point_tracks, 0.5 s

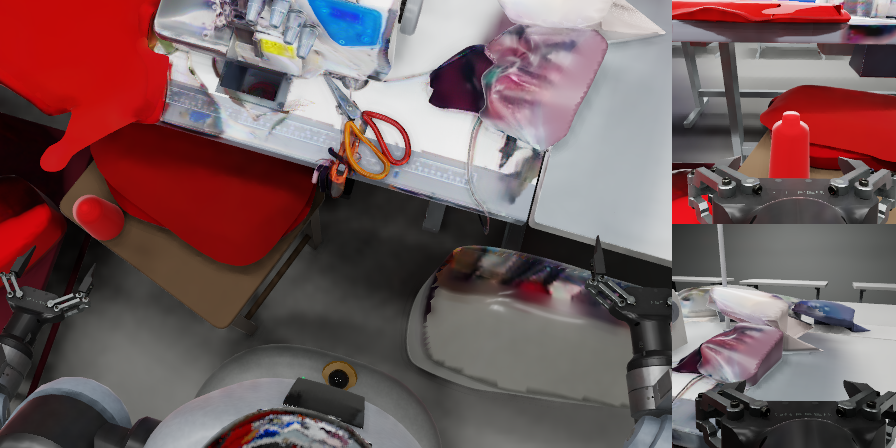R 409 17 1073, 3 -90 44, 100 3 -2, 103. L -446 50 1300, 26 -77 58, 96 28 -6, 103. Camera 1173, 0 -19 -98
0: (648.9, 320.3, 1.020)
1: (590.7, 235.3, 1.074)
2: (681.8, 237.6, 1.072)
10: (30.6, 315.6, 1.230)
11: (100.9, 265.0, 1.297)
12: (30.7, 244.1, 1.304)

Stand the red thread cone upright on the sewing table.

10: (54.9, 274.2, 1.282)
11: (121.4, 227.6, 1.349)
12: (53.8, 207.7, 1.356)
